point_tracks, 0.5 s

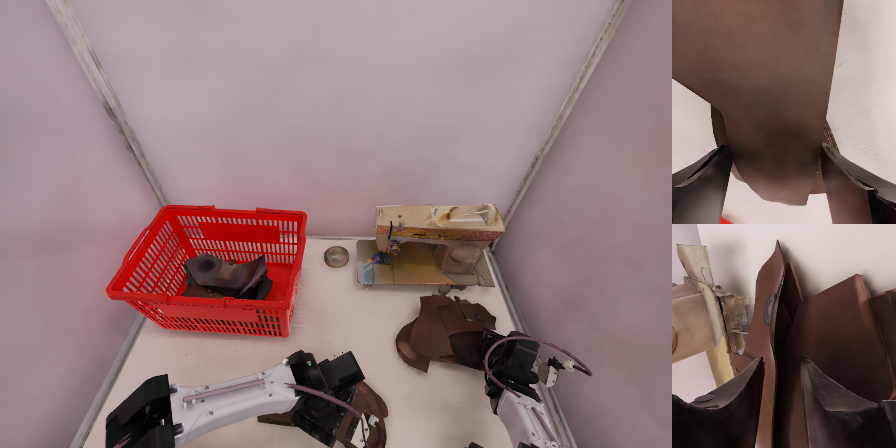R 406 302 833, 43 -9 90, -10 98 15, 25. L -40 427 726, 18 71 68, -47 67 -57, 61. Camera 878, 0 -71 -71
0: (489.4, 359.3, 0.725)
1: (490.2, 329.6, 0.830)
2: (487.2, 345.3, 0.837)
10: (305.6, 390.2, 0.645)
11: (309.4, 426.7, 0.703)
12: (327.1, 391.3, 0.750)

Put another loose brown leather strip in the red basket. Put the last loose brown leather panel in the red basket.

0: (486.9, 353.2, 0.737)
1: (489.4, 324.6, 0.840)
2: (486.1, 340.2, 0.847)
10: (274.3, 353.9, 0.577)
11: (302.6, 394.2, 0.630)
12: (305.6, 360.6, 0.677)
